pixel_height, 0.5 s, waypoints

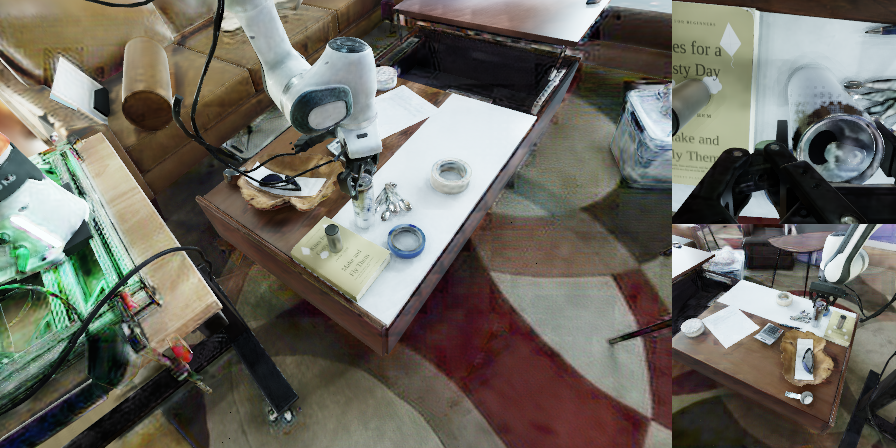R -11 612 580, 0 100 0, 57 0 82, 61. Camera 746, -9 79 61, 99 12 0

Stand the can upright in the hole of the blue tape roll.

R362189130500501499493
